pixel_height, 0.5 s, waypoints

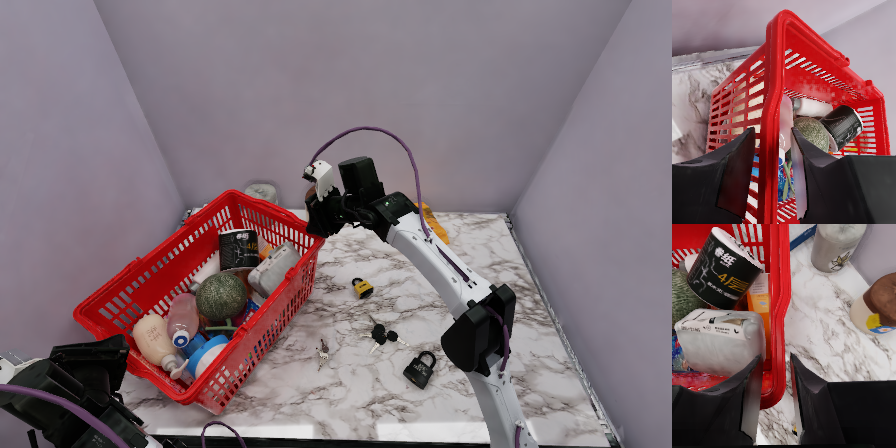R -52 569 555, -75 48 45, 52 1 86, 27. L -401 586 255, -56 37 75, 35 -71 61, 33. Camera 826, 1 72 70, 100 -1 0

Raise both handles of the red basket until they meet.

R313223256500500500499 L109348241500499501499
